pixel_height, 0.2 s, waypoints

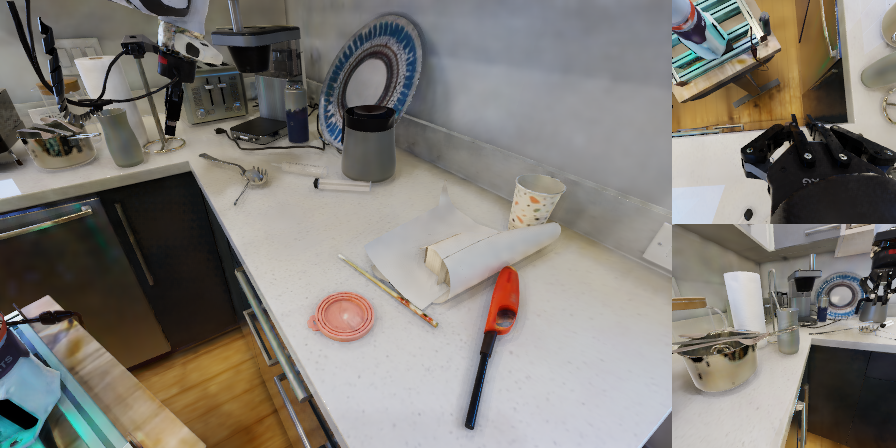R -395 242 767, -34 93 -14, -41 -1 91, 22. Camera 410, -1 56 83, 100 2 0

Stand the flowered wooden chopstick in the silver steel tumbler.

R186143155507472487499
